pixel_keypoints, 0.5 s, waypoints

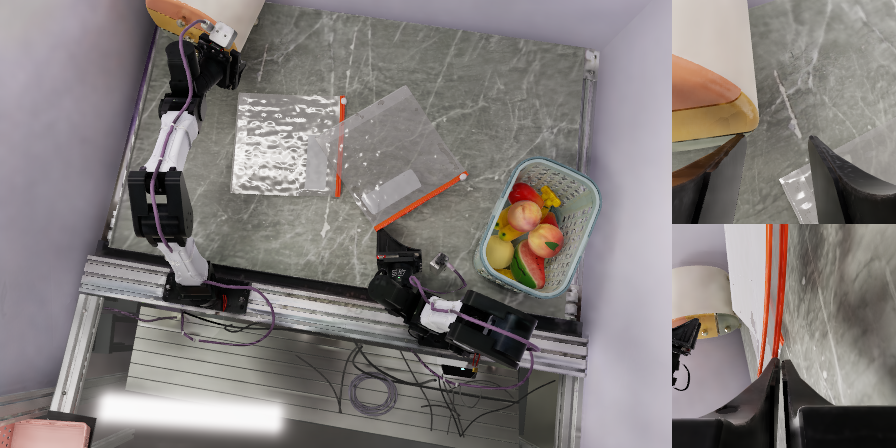R 111 23 1338, 3 -88 47, 15 47 87, 4. L -235 -382 1320, 46 -69 56, 86 50 -9, 46. Camera 1371, 0 -20 -98

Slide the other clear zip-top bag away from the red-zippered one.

R553591506553519508554524504 L432295494470280510450258509
